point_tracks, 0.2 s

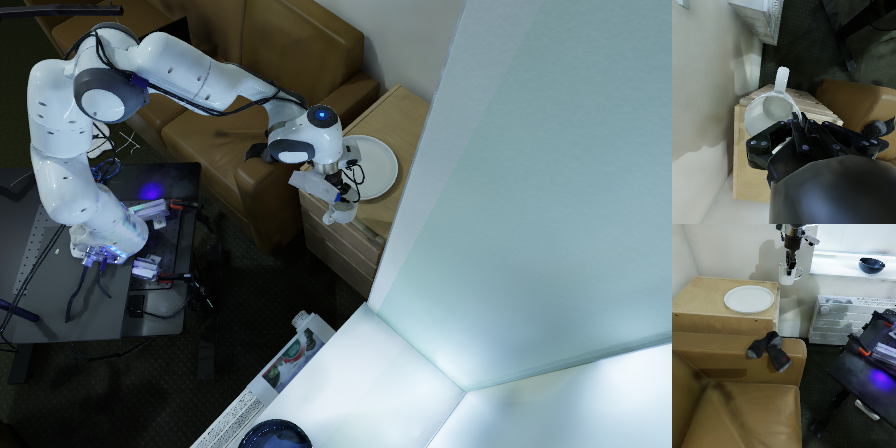R -14 -87 1273, 5 46 89, -85 -45 28, 6. Camera 1434, 0 -46 -89
0: (328.7, 171.7, 1.167)
1: (335.1, 196.6, 1.269)
2: (327.6, 192.7, 1.277)

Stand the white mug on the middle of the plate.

0: (335.3, 160.3, 1.183)
1: (339.6, 186.5, 1.285)
2: (333.9, 183.6, 1.290)
